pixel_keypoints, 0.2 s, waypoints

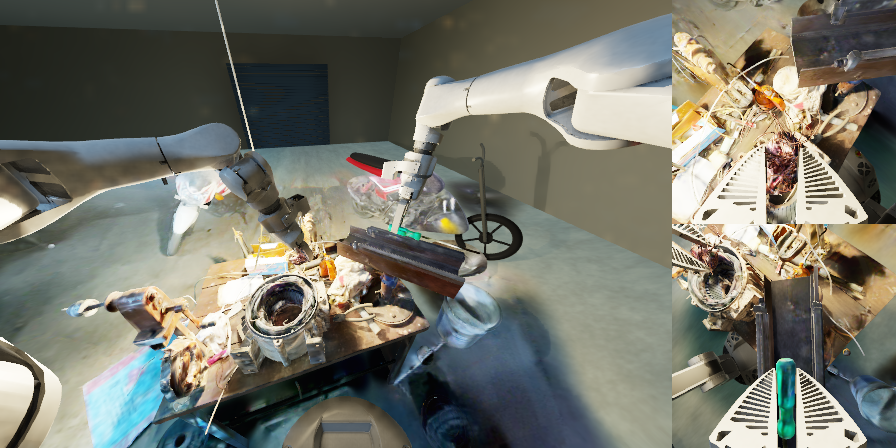R 204 11 634, -16 88 44, 52 -31 80, 25. L -108 104 641, 21 62 76, 79 34 -50, 45. Base. Camera 760, -1 -83 -56

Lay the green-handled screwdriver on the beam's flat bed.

R566455505554507519556504487 L455515500470548518466544483 B501497489
